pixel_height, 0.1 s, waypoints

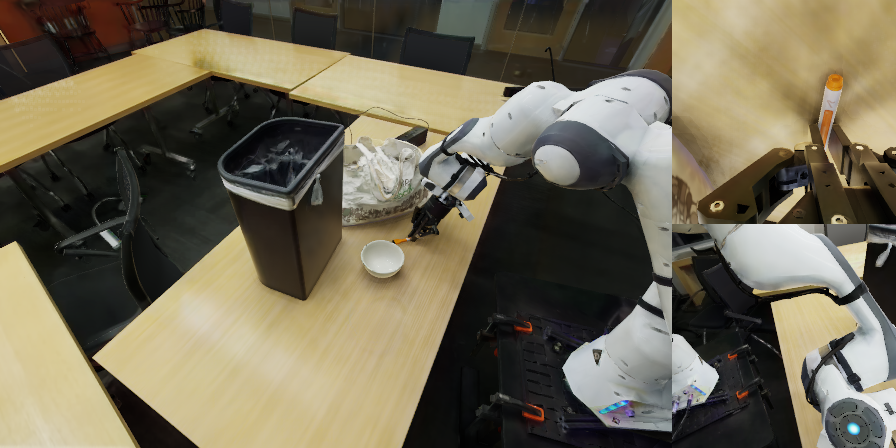R 247 807 758, -45 88 -11, 24 0 -97, 9. Camera 822, -1 70 71, 100 2 0

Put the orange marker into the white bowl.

R415232042500501500491
